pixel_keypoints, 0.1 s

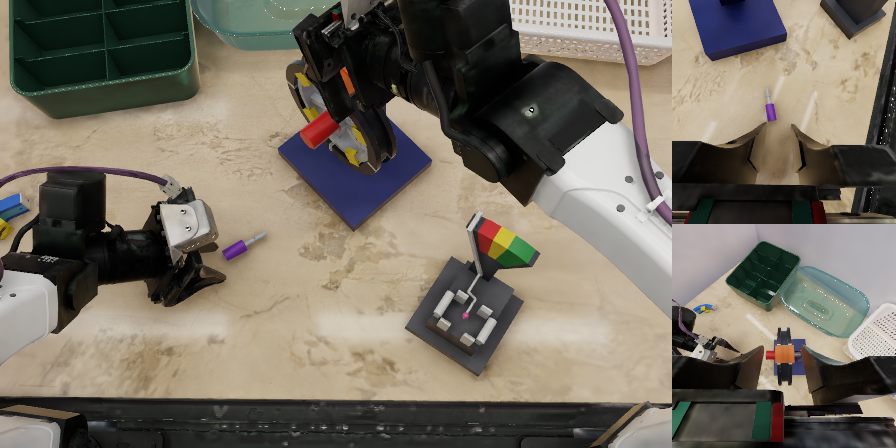R 1 -163 650, -59 -48 66, 75 -63 21, 62. L -150 45 848, 81 -7 58, 34 86 -37, 38. Camera 848, -1 -33 -94

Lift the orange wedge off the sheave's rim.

R586312507471282509532211507 L275550480383566476369497475
